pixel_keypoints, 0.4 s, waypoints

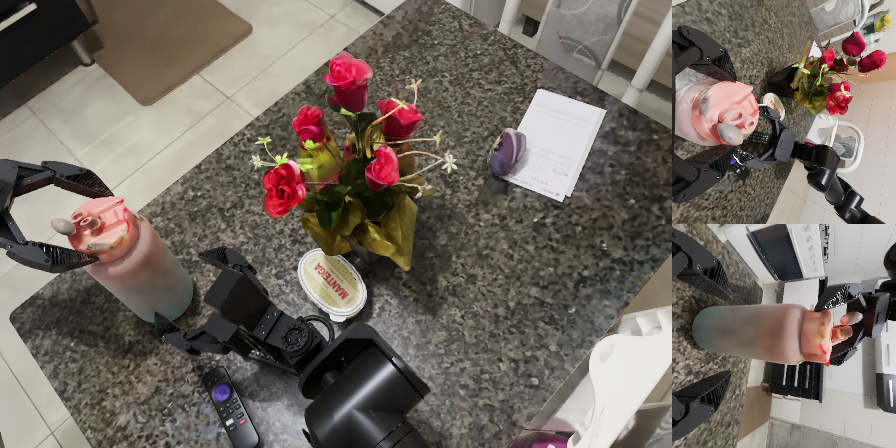R -231 84 752, -79 -27 55, 51 -78 35, 92. L -294 8 677, 87 30 40, -8 88 -47, 79. Camera 810, -11 -47 -88

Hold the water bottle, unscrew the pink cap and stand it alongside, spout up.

R394633506314636506362540505 L171466503268538515281479486
